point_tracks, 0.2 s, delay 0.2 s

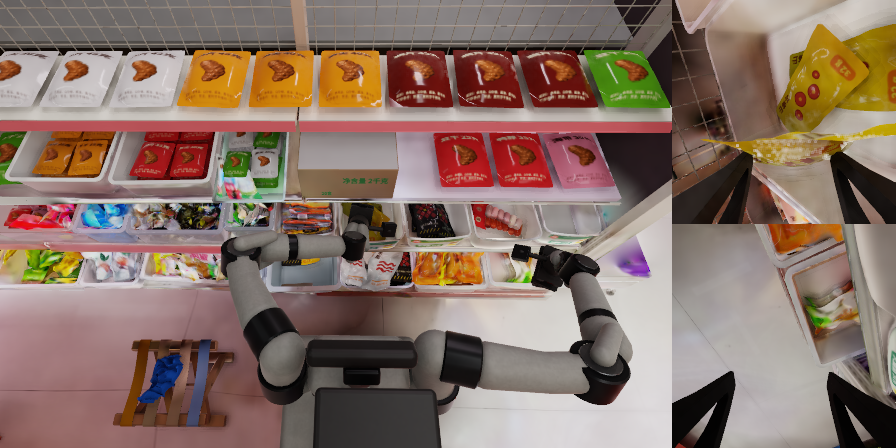R 590 145 1107, 5 37 93, 41 -86 32, 69. L 82 -28 1204, 16 -32 94, -15 93 34, 61. Camera 1592, -1 -47 -88
0: (559.3, 262.3, 0.996)
1: (535.3, 287.6, 1.093)
2: (542.6, 260.1, 1.121)
10: (358.0, 227.4, 1.092)
11: (359.8, 226.9, 1.218)
12: (364.1, 203.0, 1.191)

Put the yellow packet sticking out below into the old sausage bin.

0: (559.2, 262.3, 0.996)
1: (535.2, 287.6, 1.093)
2: (542.6, 260.0, 1.121)
10: (359.5, 217.1, 1.133)
11: (359.6, 212.6, 1.254)
12: (364.6, 201.6, 1.241)
